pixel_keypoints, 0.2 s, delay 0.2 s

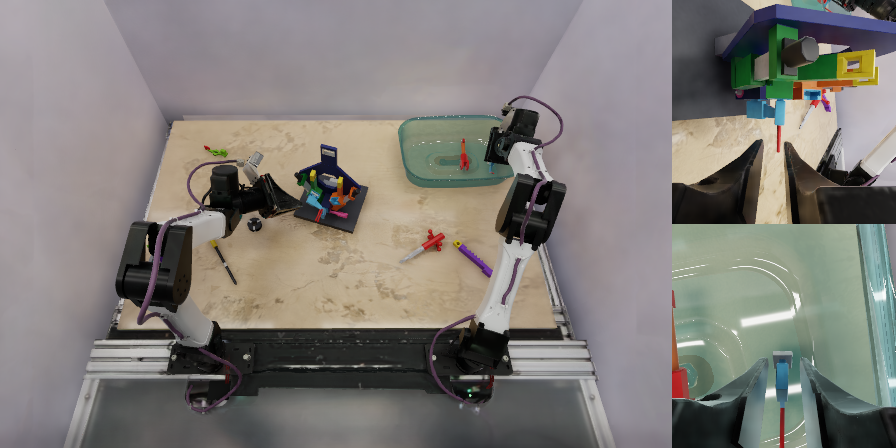R 485 -207 1169, 12 -22 97, 98 16 -8, 28. L -105 -53 984, 80 -25 54, 47 -27 -84, 18. Camera 954, 0 -48 -87

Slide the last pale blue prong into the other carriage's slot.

R669404498650399498662401499 L418486500462467503458472497
